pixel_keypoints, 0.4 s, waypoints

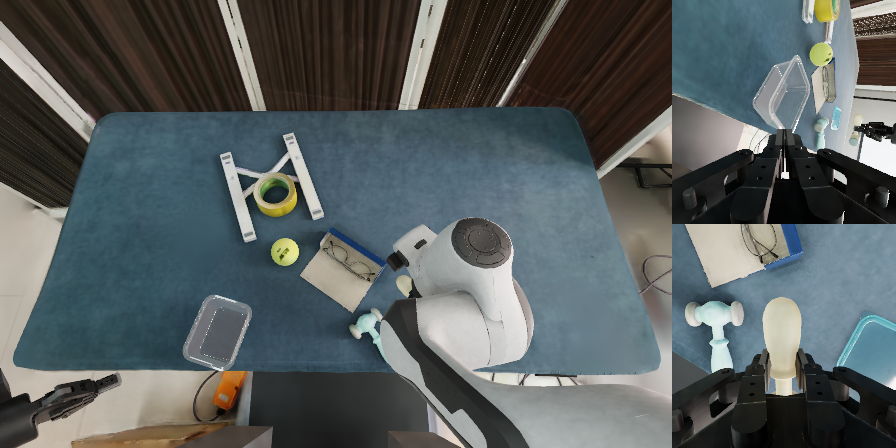R 165 147 732, -2 39 92, 80 -54 24, 22. L -413 289 664, 73 -19 65, 45 -59 -67, 1. Camera 870, 0 -39 -92

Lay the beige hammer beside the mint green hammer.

R587610613572632600578623592 L190790500275735503274738497
